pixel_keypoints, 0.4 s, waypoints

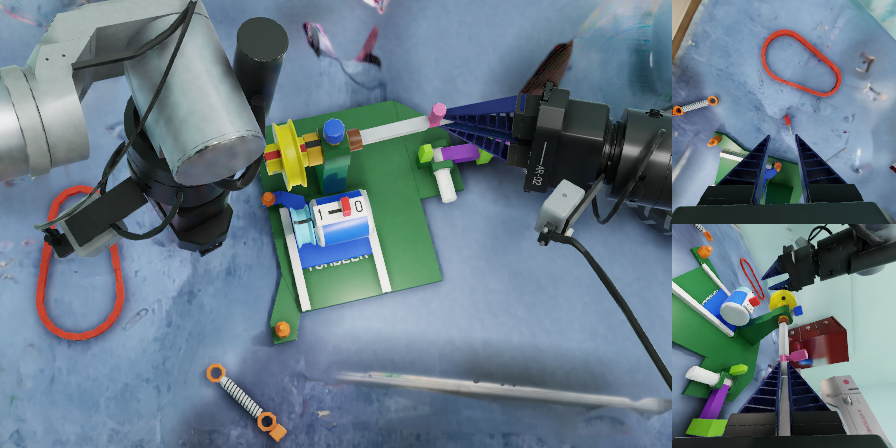R 113 -103 790, -97 -14 18, -6 -59 -80, 12. L -158 -4 797, -24 35 91, -55 -82 17, 38. Camera 858, 3 -27 -96

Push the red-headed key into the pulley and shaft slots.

R735369500611357494613336506 L346413541323465532360516536
